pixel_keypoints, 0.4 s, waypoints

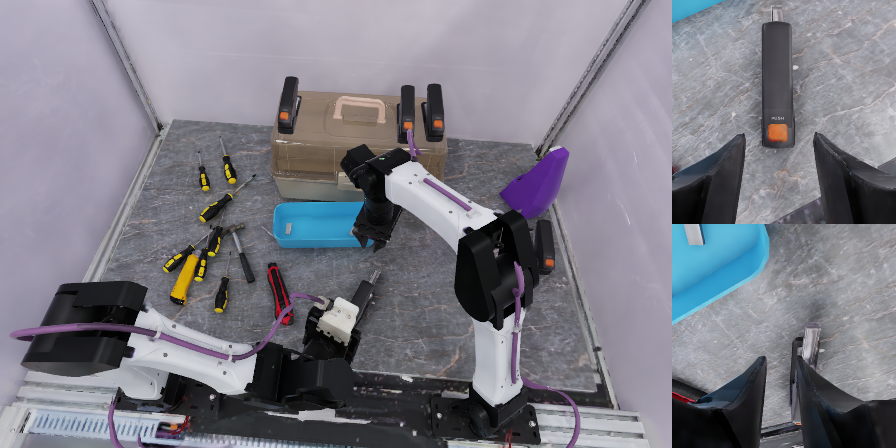R 78 42 873, 9 40 91, 89 39 -25, 23. L 12 202 772, 45 -46 76, 87 41 -26, 47. Camera 854, 1 -55 -83

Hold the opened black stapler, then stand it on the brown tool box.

R503490550509488550524496552 L488701568532648558499623556
